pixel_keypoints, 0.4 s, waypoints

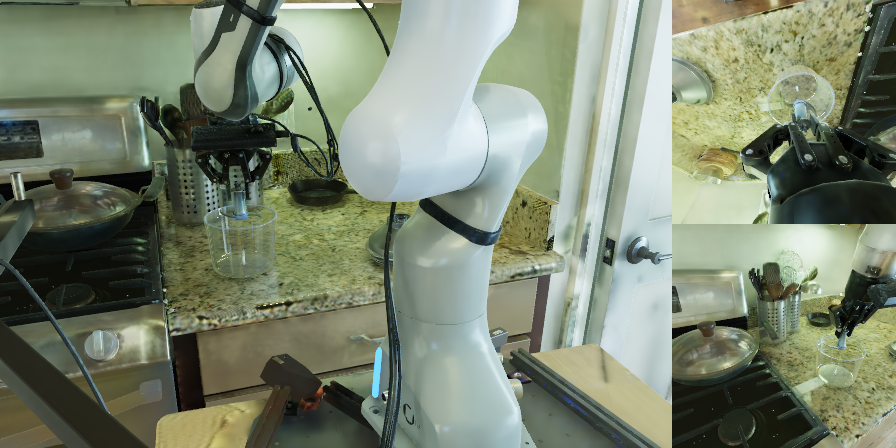R -180 -58 1060, -1 80 60, -99 7 -11, 28. Camera 475, -1 -93 -36

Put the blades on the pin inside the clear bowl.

R401414521411494518400495521
